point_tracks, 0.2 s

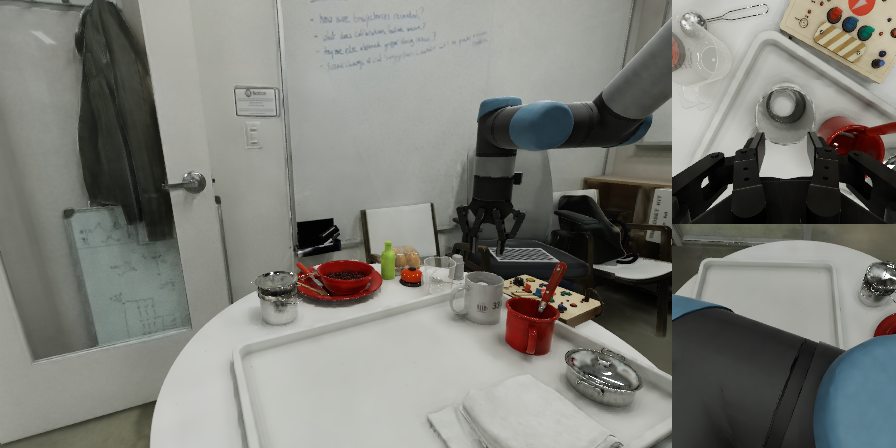R 330 49 709, 3 97 25, 82 12 -57, 39. Camera 414, -3 -97 -25
0: (492.0, 192.0, 0.678)
1: (472.7, 244.3, 0.726)
2: (501.9, 248.6, 0.692)

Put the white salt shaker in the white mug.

0: (488.0, 175.1, 0.630)
1: (458.6, 231.1, 0.687)
2: (509.3, 237.7, 0.633)
